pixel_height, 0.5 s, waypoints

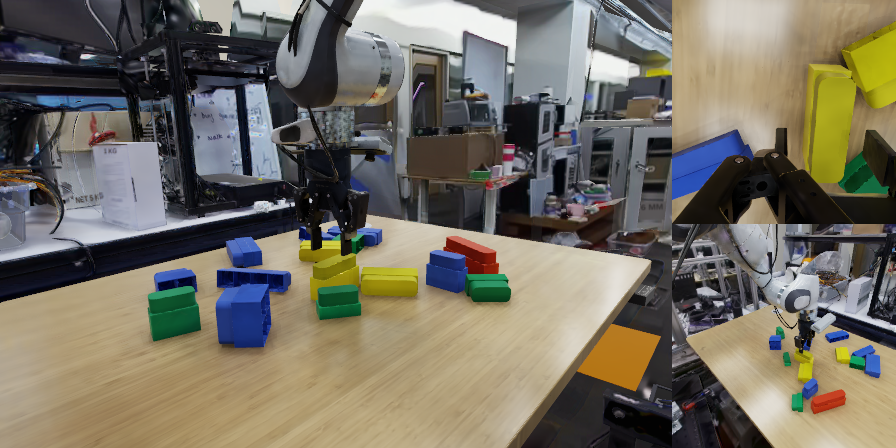R -13 195 687, 1 100 -1, 79 -2 -62, 59. Camera 275, -1 22 98, 100 2 0

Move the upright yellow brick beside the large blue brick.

R333276032501501501499
